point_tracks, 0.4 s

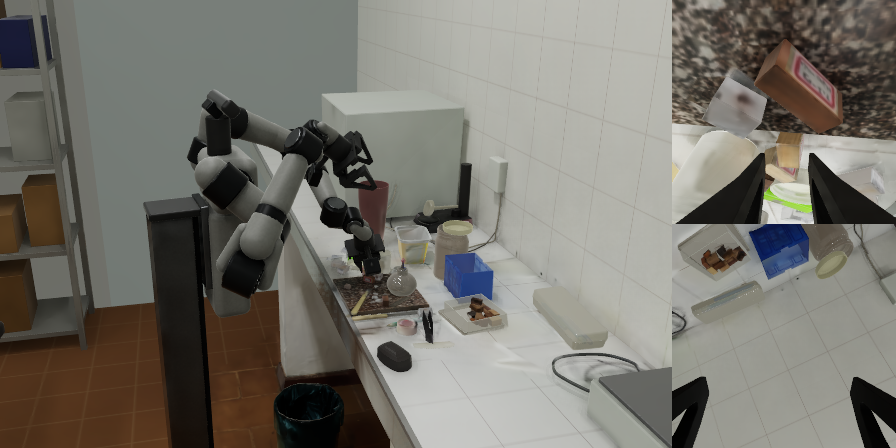R 78 -117 1577, 70 48 53, -6 -70 71, 89. L 86 123 1945, 9 74 67, -98 20 -9, 27. Camera 814, 0 -94 -34
0: (332.9, 145.0, 1.514)
1: (372.1, 188.9, 1.538)
2: (367.6, 158.2, 1.616)
10: (363.8, 236.8, 1.865)
11: (358.2, 269.3, 1.943)
12: (374.3, 265.9, 1.947)

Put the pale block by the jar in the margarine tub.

10: (363.6, 240.2, 1.871)
11: (360.4, 272.0, 1.949)
12: (372.0, 269.7, 1.952)
